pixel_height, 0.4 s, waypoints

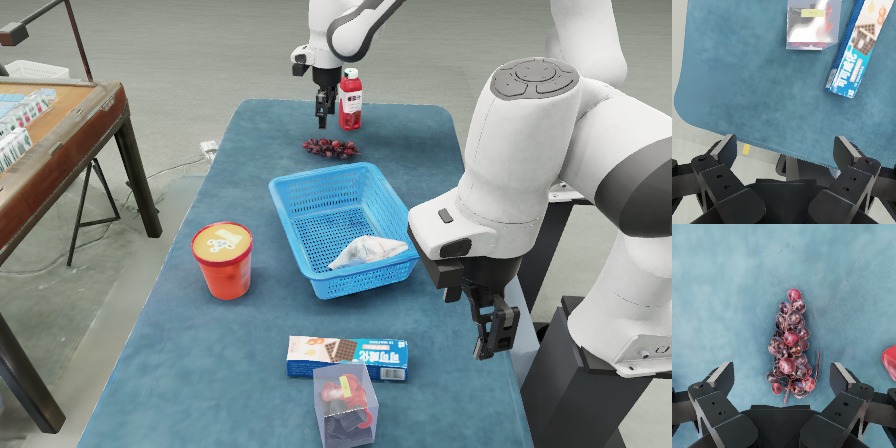R -19 651 1216, 0 100 -3, 23 3 97, 85. L 170 502 403, 0 100 0, -23 0 97, 85. Camera 765, 1 64 77, 100 -1 0

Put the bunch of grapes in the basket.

R325131071503498499500 L467324264501500500500
